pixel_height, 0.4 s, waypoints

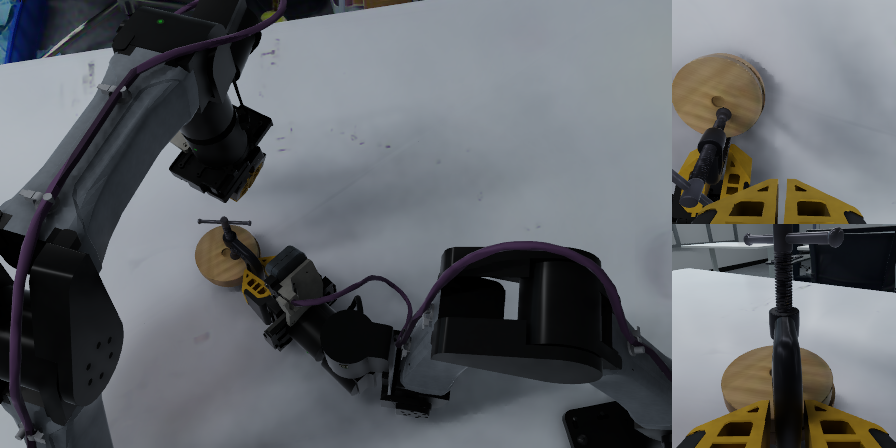R -97 750 307, -71 7 70, 71 2 71, 13. L -111 660 382, 11 99 5, 53 -10 84, 0. Camera 806, 0 90 44, 100 0 0

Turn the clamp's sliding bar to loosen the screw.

R259275047500499496487 L236179146499504502500
